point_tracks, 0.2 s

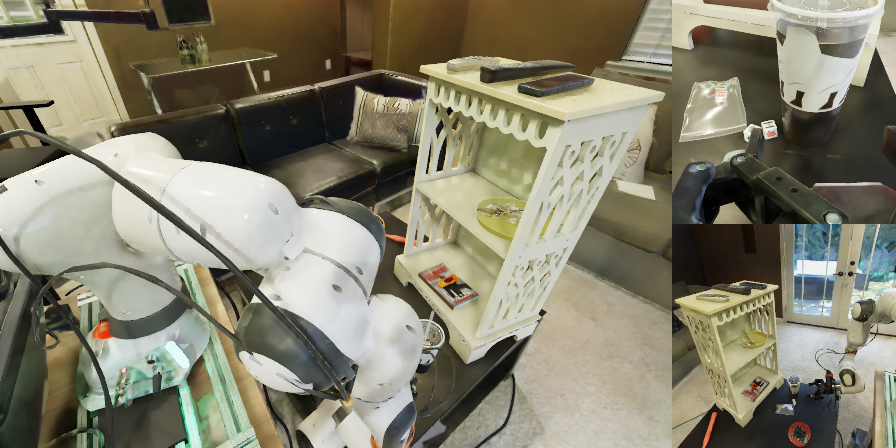R 175 384 869, 68 -12 73, 70 39 -59, 83. Camera 912, -2 -81 -59
0: (375.3, 390.7, 0.782)
1: (386.4, 356.4, 0.900)
2: (418.6, 381.7, 0.839)

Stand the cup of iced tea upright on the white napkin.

0: (377.9, 389.2, 0.804)
1: (390.8, 354.8, 0.917)
2: (421.2, 381.2, 0.855)
